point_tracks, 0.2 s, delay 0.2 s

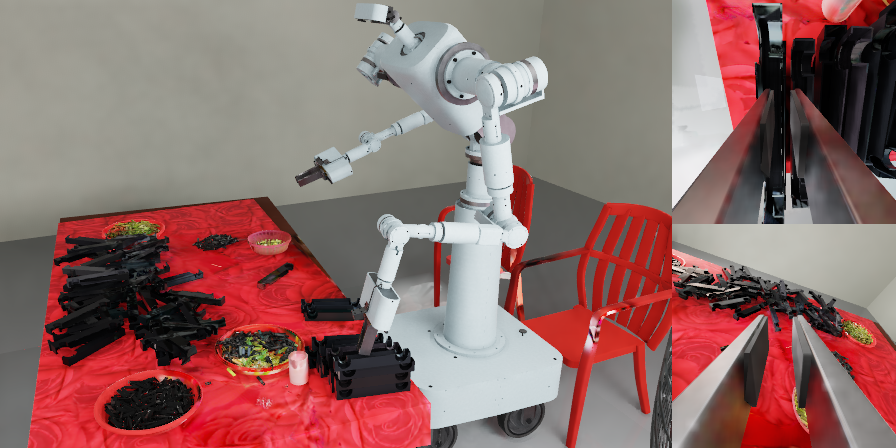R -127 -158 2266, -88 44 -18, -43 -56 71, 18. L 71 311 1573, -26 93 27, -22 -33 92, 12. Camera 964, 0 -94 -34
0: (330.0, 166.3, 2.288)
1: (302.8, 183.1, 2.252)
2: (298.7, 177.7, 2.279)
10: (377.2, 305.1, 1.540)
11: (362.5, 344.6, 1.588)
12: (365.8, 351.1, 1.558)

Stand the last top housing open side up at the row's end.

0: (329.9, 166.3, 2.288)
1: (302.7, 182.9, 2.253)
2: (298.8, 177.7, 2.279)
10: (377.2, 311.8, 1.547)
11: (362.7, 351.0, 1.594)
12: (365.9, 357.4, 1.565)
